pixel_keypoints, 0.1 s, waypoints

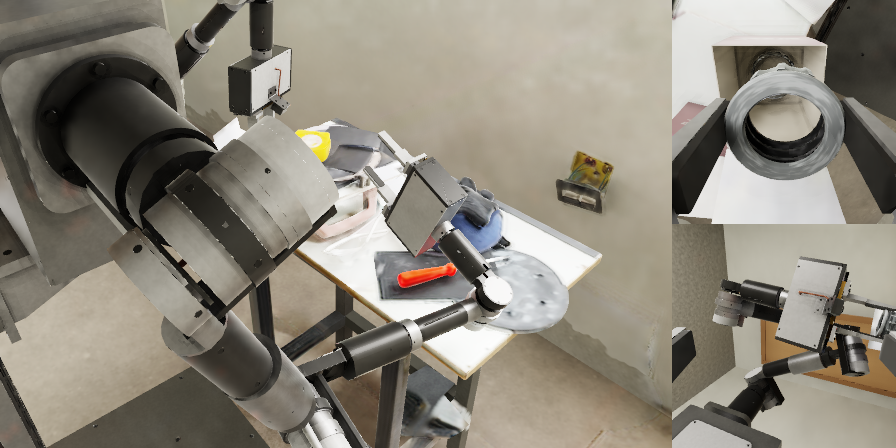R 69 -112 1041, -59 -74 33, -23 54 81, 82. L -144 -165 1211, -7 84 55, -41 48 -78, 45. Camera 795, 0 -78 -62

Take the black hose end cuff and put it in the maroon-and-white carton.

R585478502548369503531427502 L420298513416387528422381499
